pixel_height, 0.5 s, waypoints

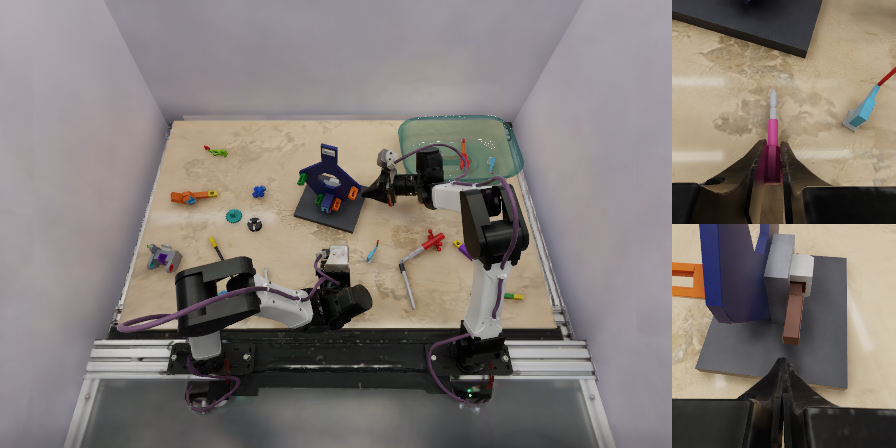R 85 881 586, -95 26 17, 18 3 98, 0. L 7 914 377, 6 34 94, 100 -9 -3, 12. Camera 954, 0 87 48, 100 0 0

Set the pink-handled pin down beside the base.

R365193072500500500500 L330271020501497511515
